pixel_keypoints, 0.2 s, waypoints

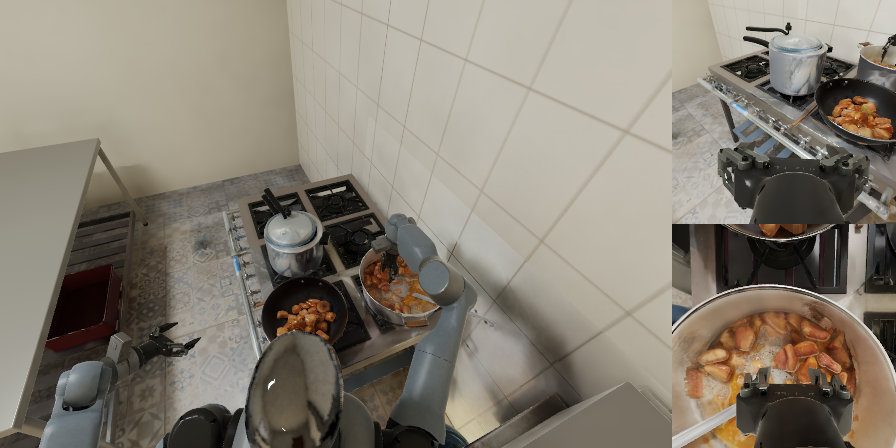R 214 222 1246, -2 71 71, -36 -66 66, 57. L -480 348 965, 37 -9 92, 88 34 -32, 103. Camera 1174, 2 -70 -71

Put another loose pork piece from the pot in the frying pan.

R553557513553592515546574509
